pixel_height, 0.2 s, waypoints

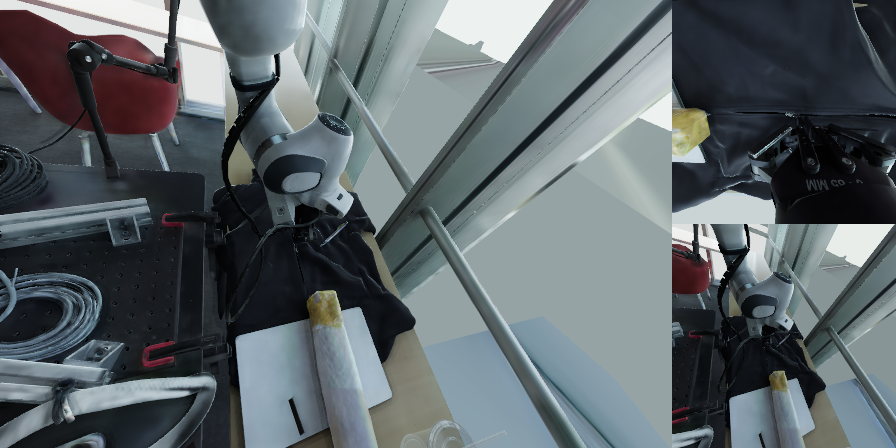R 72 538 423, 1 100 2, -36 -1 93, 9. Camera 580, 24 71 66, 95 -32 0

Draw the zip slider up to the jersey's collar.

R296224044498503501491
